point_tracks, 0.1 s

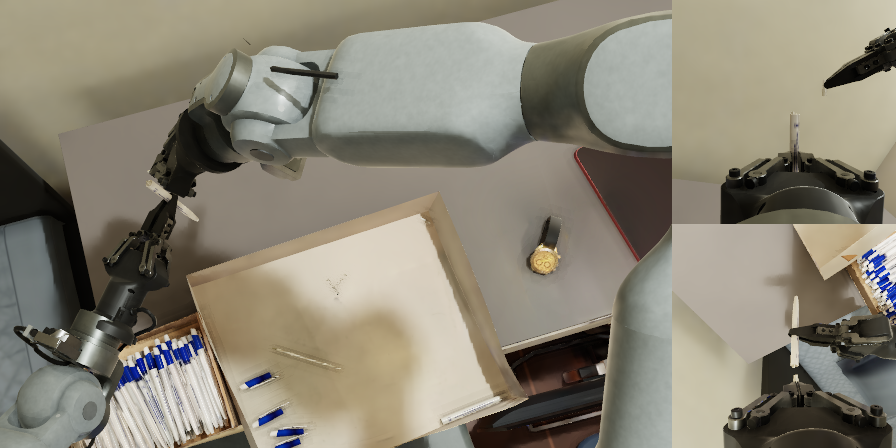R -217 -62 1000, -53 13 84, -24 93 -30, 3. L -214 -30 1081, 37 -88 28, 81 16 -56, 9. Camera 1248, 0 -26 -96
0: (193.6, 151.9, 0.900)
1: (157.3, 163.5, 1.003)
2: (151.5, 180.9, 0.996)
10: (129.7, 284.2, 1.047)
11: (178.8, 202.1, 1.073)
12: (163.0, 198.8, 1.090)

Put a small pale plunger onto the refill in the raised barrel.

0: (186.4, 150.8, 0.904)
1: (148.7, 162.8, 1.006)
2: (143.1, 177.7, 1.000)
10: (129.6, 284.2, 1.047)
11: (176.2, 201.6, 1.076)
12: (165.4, 199.3, 1.087)
